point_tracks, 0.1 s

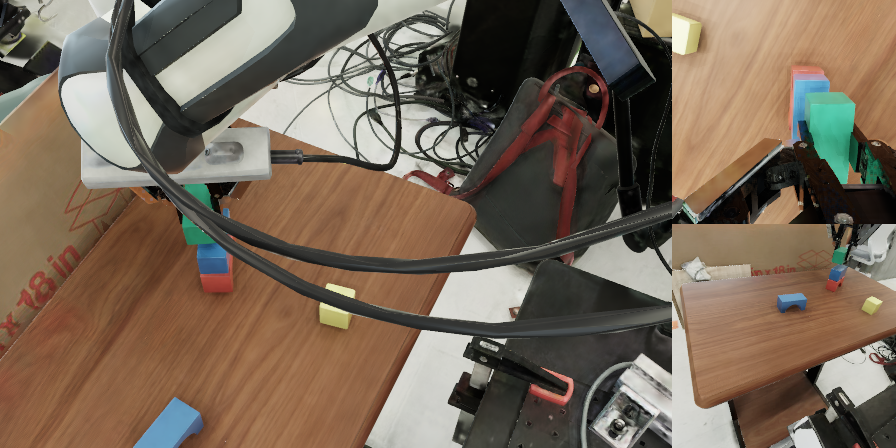R -128 -15 781, 1 60 80, -100 5 -3, 29. Camera 707, 0 -60 -80
0: (180.6, 118.9, 0.685)
1: (226.3, 206.6, 0.782)
2: (174.7, 209.4, 0.781)

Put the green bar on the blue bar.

0: (189.1, 117.6, 0.677)
1: (218.1, 208.0, 0.773)
2: (196.7, 208.5, 0.773)
